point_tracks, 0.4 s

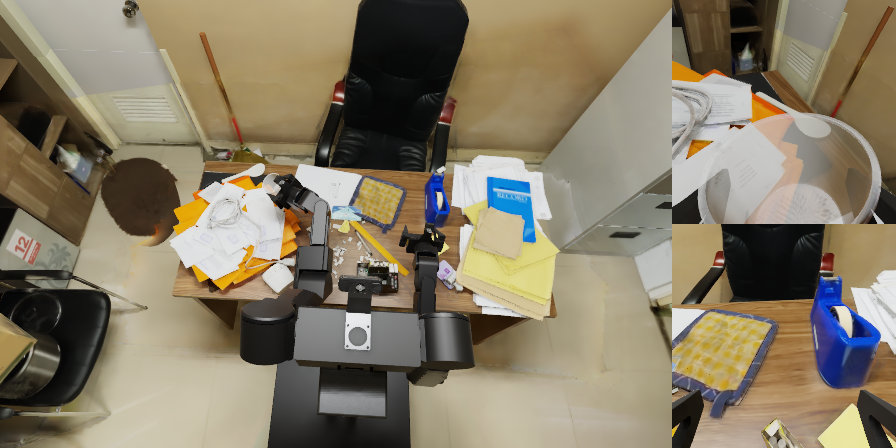R 295 19 1323, 5 -66 75, 100 9 1, 99. L -222 -137 1377, -75 -36 55, 54 -81 21, 72. Camera 1349, 2 -46 -89
0: (424.1, 254.1, 1.233)
1: (403.1, 227.9, 1.322)
2: (436.8, 231.0, 1.324)
10: (298.1, 197.3, 1.311)
11: (282.5, 176.6, 1.386)
12: (267.9, 196.7, 1.367)

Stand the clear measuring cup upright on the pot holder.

10: (318.9, 209.6, 1.309)
11: (316.6, 184.7, 1.393)
12: (294.4, 194.2, 1.374)
